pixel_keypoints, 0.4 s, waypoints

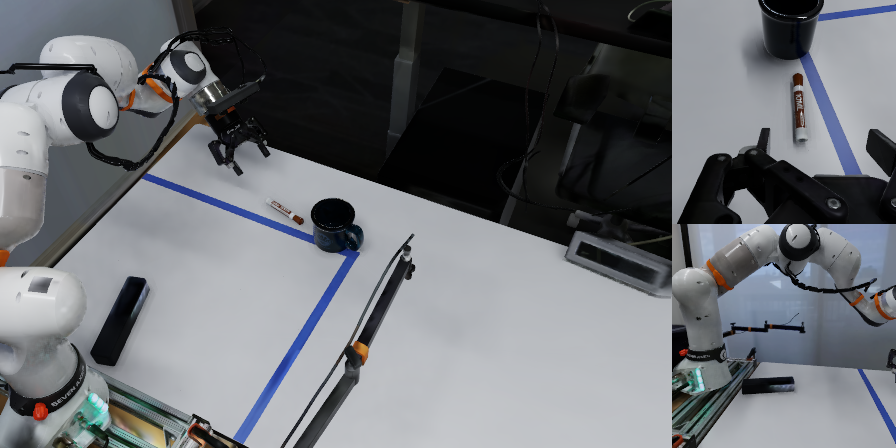R -200 -143 1478, 54 82 19, -66 55 -52, 88. Camera 1123, 0 -66 -75

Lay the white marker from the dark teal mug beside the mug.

done
